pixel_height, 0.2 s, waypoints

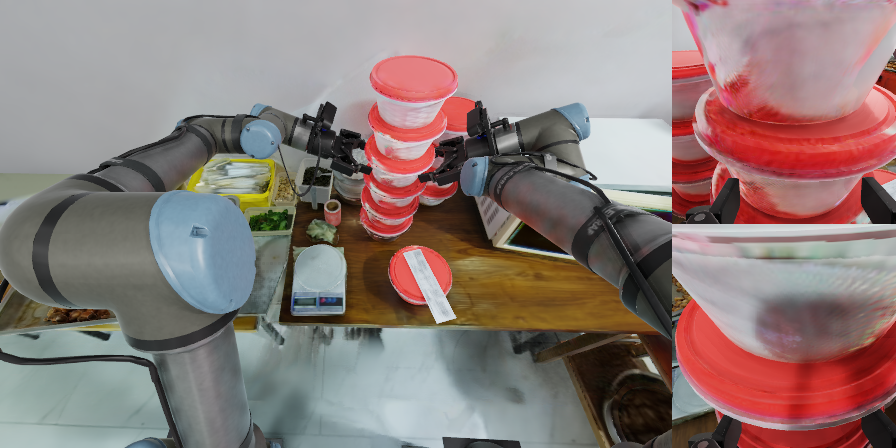R 210 480 545, -81 54 23, 30 3 95, 88. L 89 475 572, 94 30 -16, -16 -2 -99, 88. Camera 767, -2 80 61, 100 2 0

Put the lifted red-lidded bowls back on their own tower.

R421169283500500500500 L373161288500500500500
